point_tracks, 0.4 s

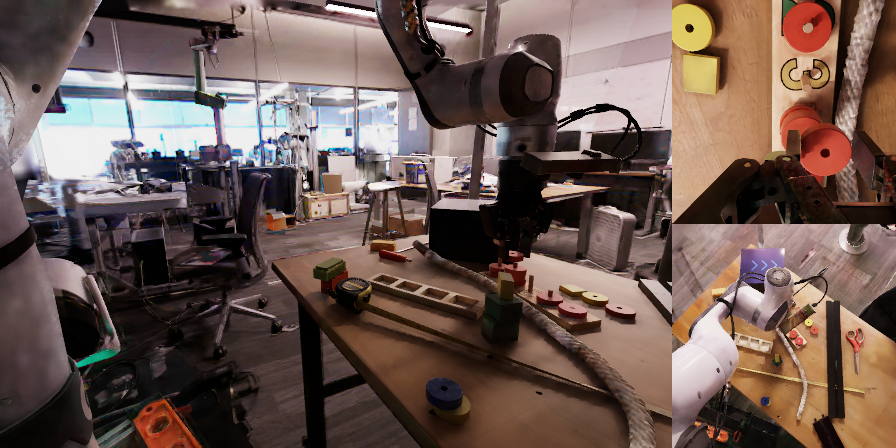R 321 49 599, 3 97 22, -98 7 -20, 36. Camera 265, -3 -98 -22
0: (519.8, 184.9, 0.573)
1: (526.6, 250.0, 0.605)
2: (499.8, 252.7, 0.594)

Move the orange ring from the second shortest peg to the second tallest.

0: (522.6, 186.5, 0.577)
1: (527.1, 251.6, 0.607)
2: (505.3, 253.6, 0.598)
